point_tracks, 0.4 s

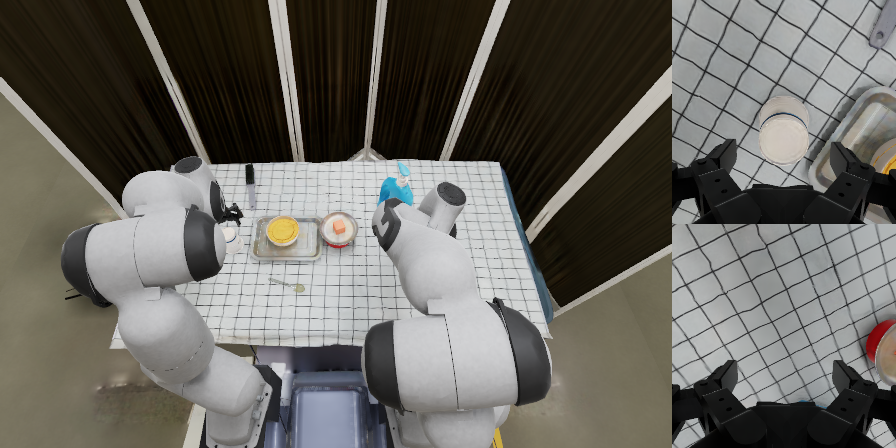R 210 79 1063, -14 45 88, -88 -46 10, 85. L -368 19 1168, 1 52 86, 87 -42 24, 82. Camera 1114, 0 -52 -85
0: (419.1, 233.3, 0.957)
1: (421.0, 258.4, 1.058)
2: (389.8, 242.0, 1.068)
10: (213.8, 209.7, 1.065)
11: (239.5, 223.2, 1.180)
12: (210.3, 236.3, 1.156)

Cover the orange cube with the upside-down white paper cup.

0: (419.0, 233.3, 0.957)
1: (421.0, 258.4, 1.058)
2: (389.8, 242.0, 1.068)
10: (217.0, 214.8, 1.089)
11: (241.8, 227.6, 1.204)
12: (213.1, 240.5, 1.179)
